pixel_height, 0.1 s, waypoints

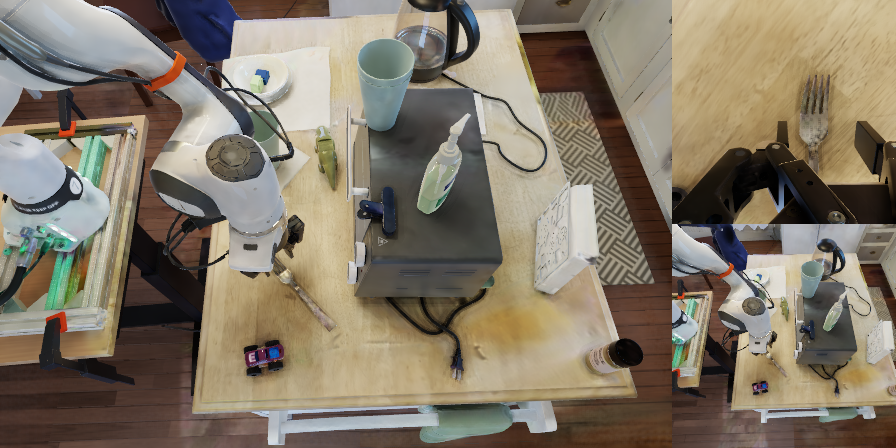R -133 777 309, 0 100 -1, 75 0 66, 53. Camera 832, -2 89 45, 100 2 0

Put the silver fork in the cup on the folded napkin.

R278265037501500500499
